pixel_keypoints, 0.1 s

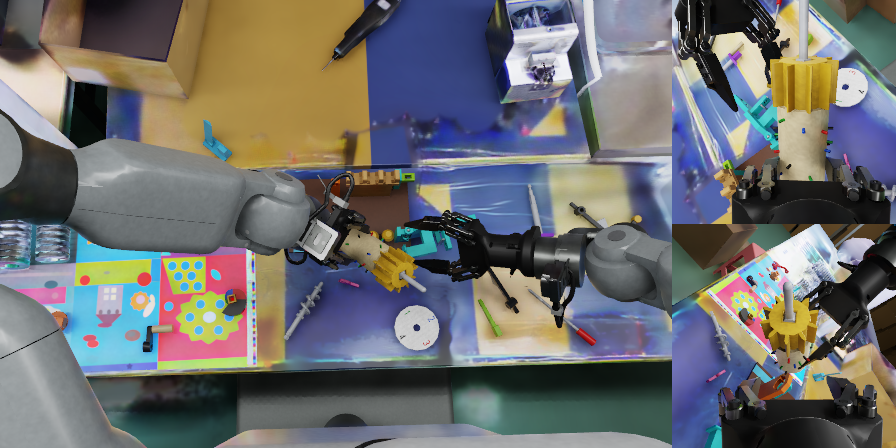R 125 32 932, -87 -6 50, -26 -80 -55, 77. L 39 35 962, 46 18 87, -49 87 8, 50. Camera 1135, 0 -26 -96

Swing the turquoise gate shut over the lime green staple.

R652538505582550495576507521 L491512501520540499529520501
